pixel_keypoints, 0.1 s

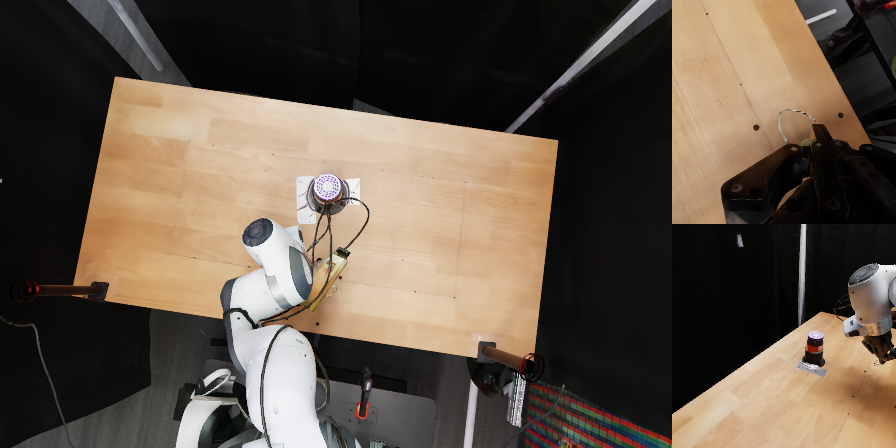R -39 166 1465, 33 44 83, -58 80 -19, 1. Camera 1582, 0 -11 -99

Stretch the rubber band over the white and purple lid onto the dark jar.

R457557496488589482485597483
